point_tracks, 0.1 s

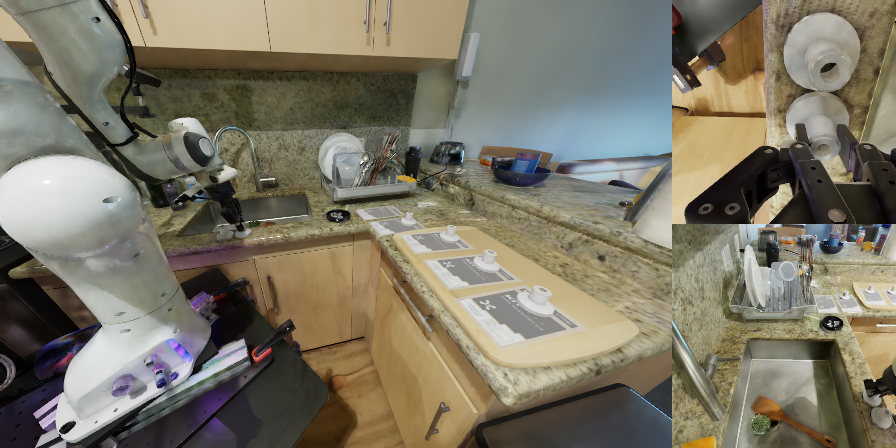R -340 7 719, 24 84 49, -23 -44 87, 26. Camera 534, -2 -89 -46
0: (224.1, 195.4, 0.661)
1: (239.9, 228.8, 0.699)
2: (242.2, 223.0, 0.739)

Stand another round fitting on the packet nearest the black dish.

0: (223.5, 185.2, 0.647)
1: (240.4, 218.3, 0.697)
2: (241.4, 215.9, 0.715)
